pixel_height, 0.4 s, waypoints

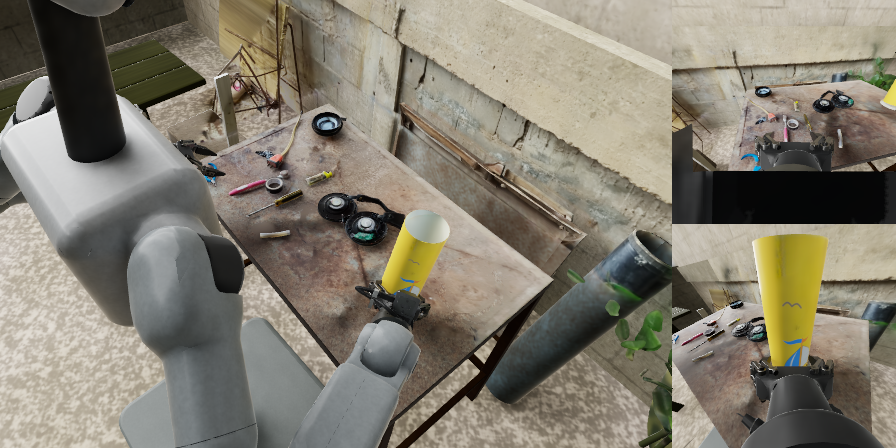R 146 839 550, 19 59 78, 93 14 -33, 88. L -316 792 920, 74 58 34, 42 0 -91, 89. Camera 926, 0 75 66, 100 0 0

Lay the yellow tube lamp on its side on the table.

R403277132502500498489
